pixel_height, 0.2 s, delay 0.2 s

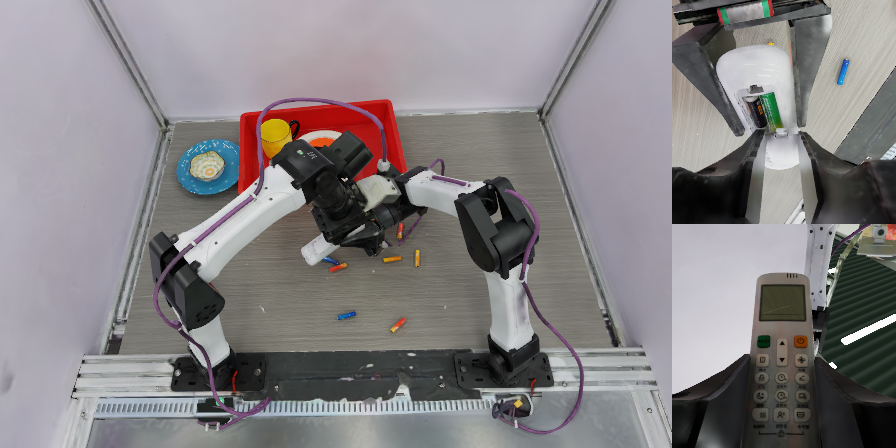R -21 766 419, -86 7 -51, 51 1 -86, 47. L -24 734 406, 29 95 11, 38 -1 -93, 27. Camera 947, -3 86 50, 100 4 0

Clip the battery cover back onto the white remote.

R339236175501500497489 L347219244512485481489
